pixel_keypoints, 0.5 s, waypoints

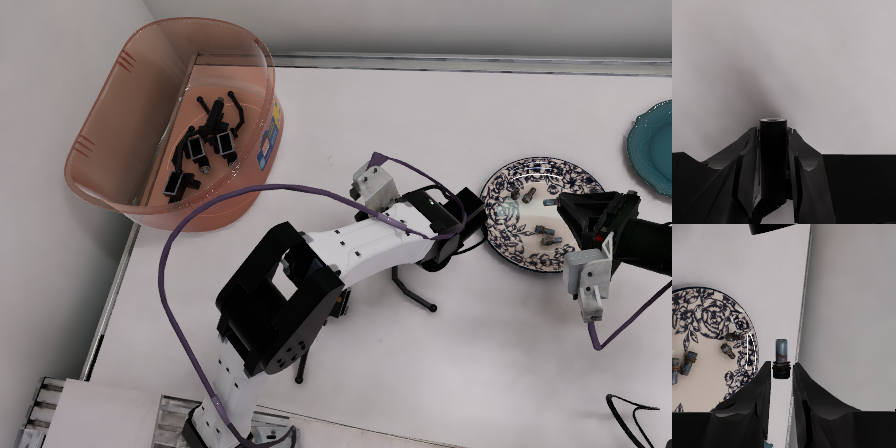R 316 -23 730, -72 -27 64, -19 -81 -56, 15. L 69 8 909, -46 -29 84, 73 -66 16, 22. Camera 876, -16 -41 -90

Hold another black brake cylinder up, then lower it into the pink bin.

R779514509688488504687471515 L586543395552490407541501412
